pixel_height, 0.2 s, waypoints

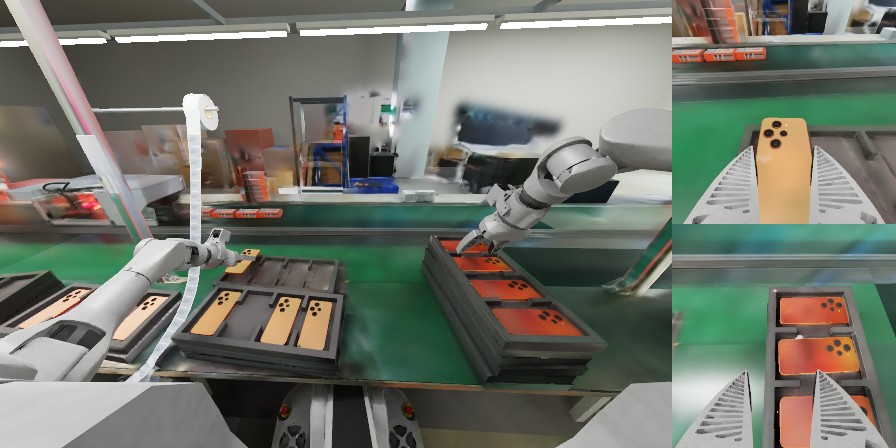R 433 372 537, 2 88 48, 100 0 -5, 86. L -407 530 728, 10 62 78, 99 0 -12, 77. Base. Camera 654, -1 45 89, 100 1 0

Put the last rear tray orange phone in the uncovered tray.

R475250283500500500501 L243256146501499500483 B500500500
